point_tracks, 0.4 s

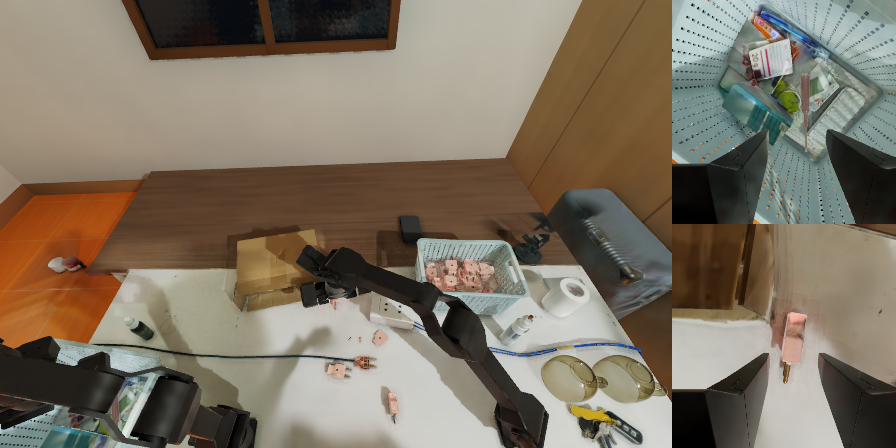R -2 204 830, -3 43 90, 97 -19 13, 33. L -507 330 539, -17 64 75, 87 -25 41, 40. Camera 817, -3 -66 -75
0: (336.8, 284.6, 0.722)
1: (326.2, 296.9, 0.827)
2: (344.3, 292.8, 0.833)
10: (23.4, 387.3, 0.449)
11: (84.7, 392.9, 0.551)
12: (44.0, 409.2, 0.526)

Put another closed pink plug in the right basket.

0: (335.8, 286.2, 0.743)
1: (325.8, 298.2, 0.847)
2: (343.4, 294.2, 0.854)
10: (23.4, 387.3, 0.449)
11: (84.5, 392.9, 0.551)
12: (44.1, 409.1, 0.527)
